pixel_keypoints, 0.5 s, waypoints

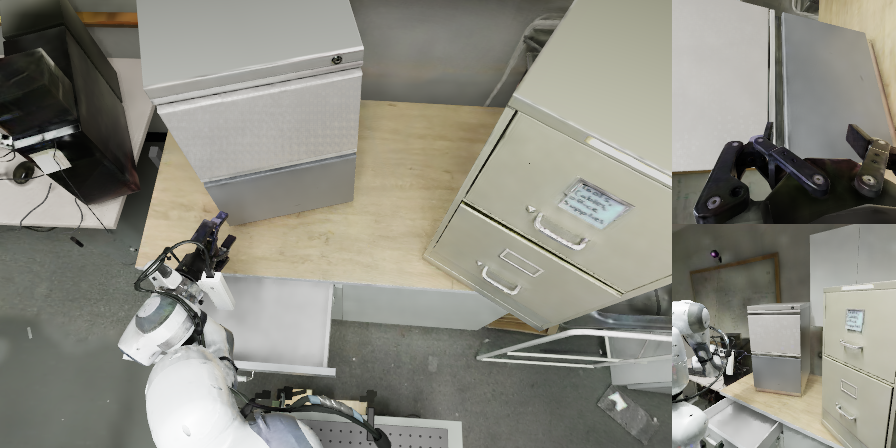R -248 1 1058, 41 -74 53, 2 59 81, 88. Camera 1299, -1 -37 -93

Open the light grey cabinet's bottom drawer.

R367548525387468527399508523
